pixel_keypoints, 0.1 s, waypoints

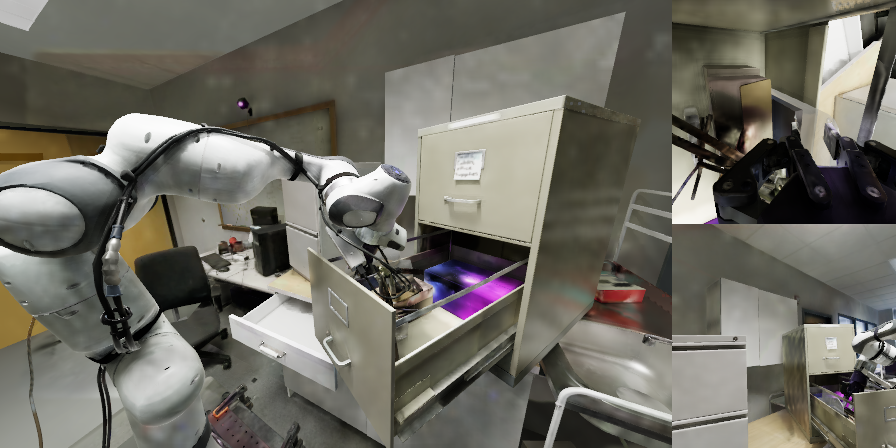R 55 145 659, -19 72 66, -46 -66 59, 30. Camera 639, -5 -97 -24

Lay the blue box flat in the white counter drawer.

R525552518519599511510576519
